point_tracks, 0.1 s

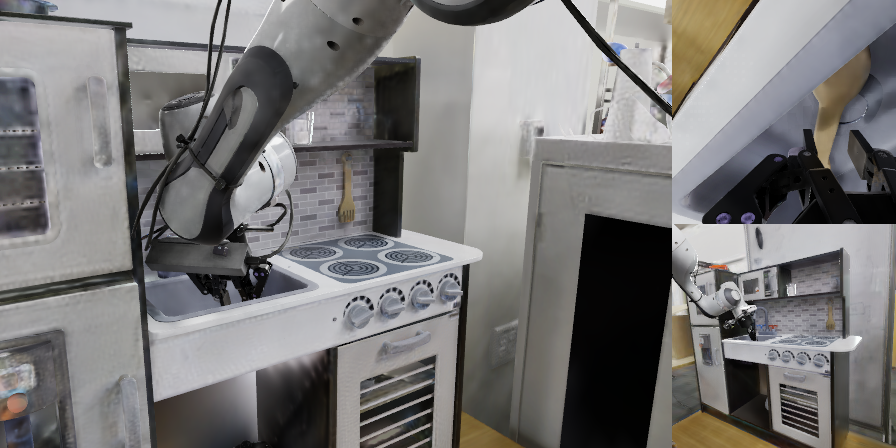R -155 132 852, 9 83 55, -97 -5 23, 34. Camera 273, 0 -98 -21
0: (222.4, 246.1, 0.786)
1: (254.0, 308.9, 0.846)
2: (222.0, 306.1, 0.859)

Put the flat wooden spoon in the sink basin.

0: (224.1, 232.3, 0.780)
1: (255.8, 296.5, 0.840)
2: (223.4, 293.8, 0.852)
